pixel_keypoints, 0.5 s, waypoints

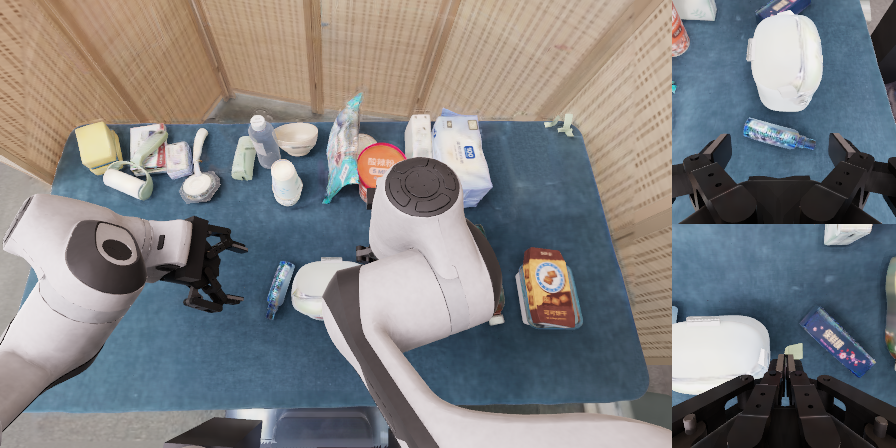R 98 70 650, 5 33 94, 100 -1 -5, 1. L -177 93 668, 59 30 75, 0 93 -37, 85. Camera 839, 1 -34 -94

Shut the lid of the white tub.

R511547479511573482520573481 L336563476397628474404538474
